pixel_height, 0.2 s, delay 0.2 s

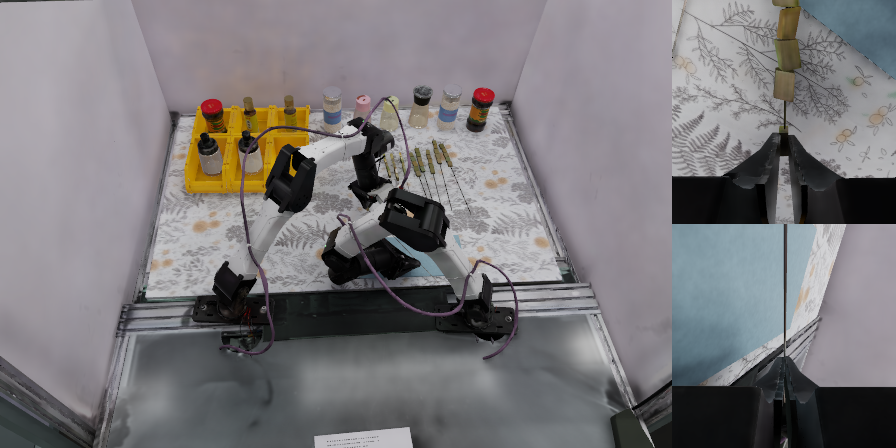R 204 1108 722, 75 43 50, 35 -90 26, 1. L 88 1101 905, 23 92 -31, -80 0 -60, 7. Camera 1155, 0 79 61, 100 0 0

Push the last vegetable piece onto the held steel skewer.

R415262047500500500499 L374212052500506500498
